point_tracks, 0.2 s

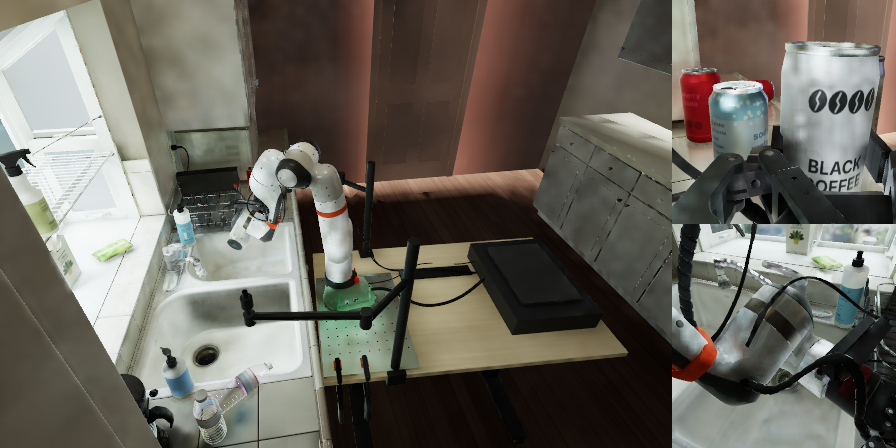R -338 -119 1837, 21 -60 77, 98 14 -16, 57. Camera 1090, 0 -81 -59
0: (255.6, 213.6, 1.745)
1: (257.4, 198.1, 1.844)
2: (272.7, 200.1, 1.831)

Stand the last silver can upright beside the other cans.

0: (255.7, 215.3, 1.748)
1: (257.9, 200.3, 1.849)
2: (272.9, 202.3, 1.836)
